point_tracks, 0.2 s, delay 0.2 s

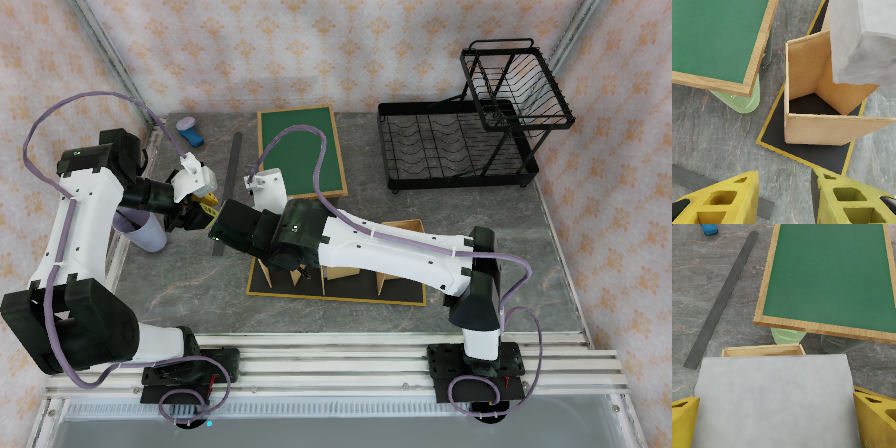R -114 -16 698, -18 -30 94, 96 -25 11, 78. L -244 -29 736, 67 16 72, 33 81 -48, 30. Camera 854, 0 -49 -87
0: (278.3, 236.7, 0.586)
1: (250.3, 222.2, 0.693)
2: (301.1, 209.2, 0.704)
10: (151.3, 196.3, 0.649)
11: (215.6, 219.3, 0.724)
12: (211.5, 199.5, 0.748)

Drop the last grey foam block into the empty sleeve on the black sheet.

0: (272.0, 236.8, 0.606)
1: (244.7, 222.7, 0.712)
2: (292.6, 210.4, 0.725)
10: (151.3, 196.3, 0.649)
11: (215.7, 219.5, 0.723)
12: (211.4, 199.3, 0.748)
